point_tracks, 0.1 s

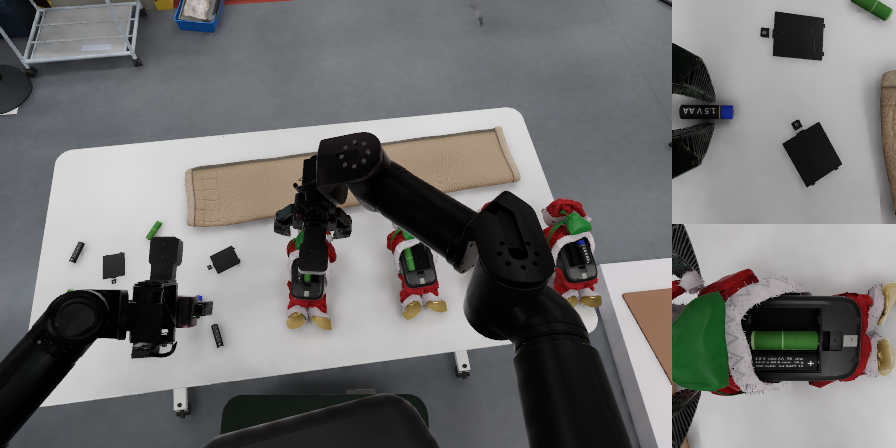R -52 28 930, -10 35 93, -99 -7 -8, 91. L -294 176 912, -2 14 99, 100 1 2, 21. Camera 922, 1 -41 -91
0: (314.5, 216.3, 0.818)
1: (337.3, 238.7, 0.934)
2: (285.9, 235.3, 0.926)
10: (176.8, 310.5, 0.793)
11: (206.4, 307.5, 0.912)
12: (186.7, 307.4, 0.911)

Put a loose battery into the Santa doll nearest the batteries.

0: (314.3, 216.1, 0.819)
1: (329.7, 238.3, 0.933)
2: (293.1, 235.8, 0.927)
10: (176.9, 310.2, 0.793)
11: (201.4, 307.3, 0.912)
12: (191.9, 307.3, 0.911)
